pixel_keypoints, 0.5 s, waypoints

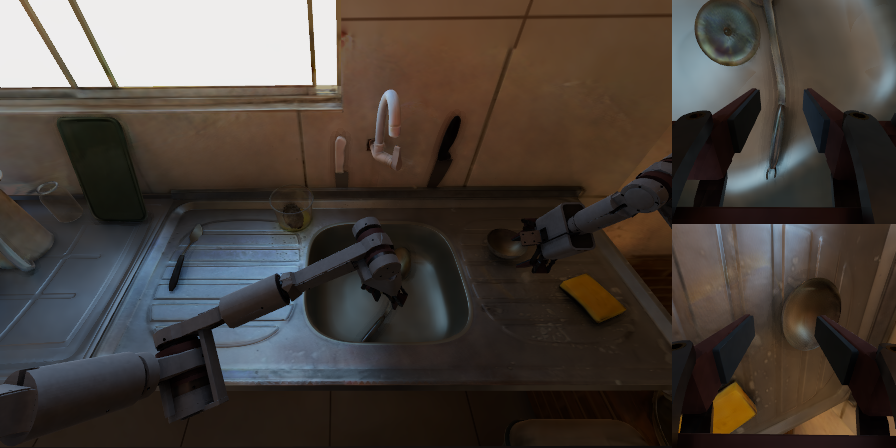R 421 64 733, 1 32 95, -1 -95 32, 55. L 122 184 773, 23 55 80, 84 31 -45, 40. Base. Head 0 46. Camera 648, -1 -70 -72

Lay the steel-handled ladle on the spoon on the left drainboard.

R715519500686568498679516501 L543603567561637559537621560 E500500
